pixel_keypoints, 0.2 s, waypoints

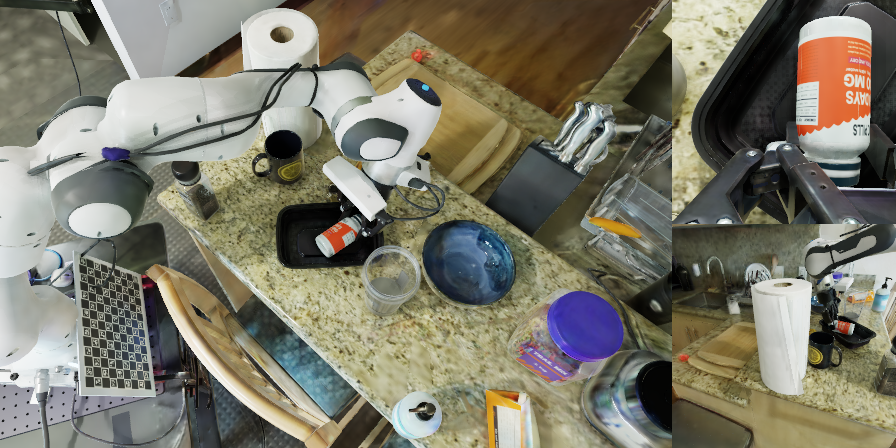R 34 7 959, -33 64 69, -62 -70 36, 50. Camera 887, 2 -46 -89

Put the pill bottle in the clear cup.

R540424447526501453509474449
